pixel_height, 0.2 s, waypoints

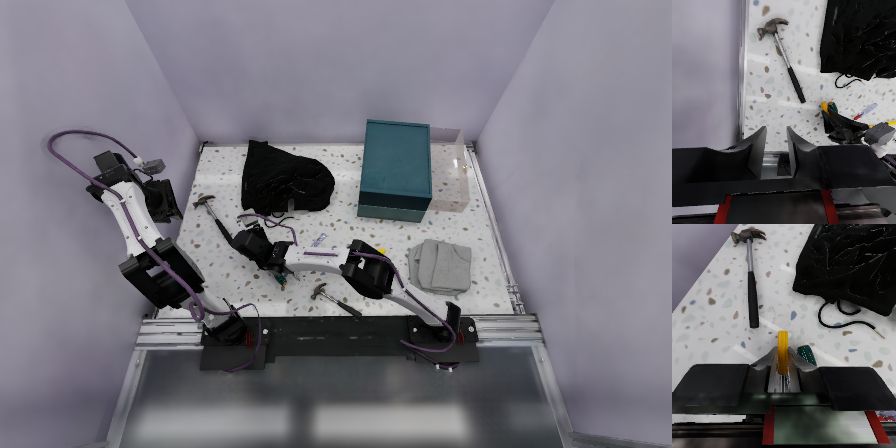R -275 916 447, -48 51 71, 85 9 52, 17. L -468 761 455, 1 91 42, 97 -11 20, 30. Camera 964, 0 87 49, 100 0 0

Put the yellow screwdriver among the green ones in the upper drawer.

R249237101504502508483 L173216204500500500500
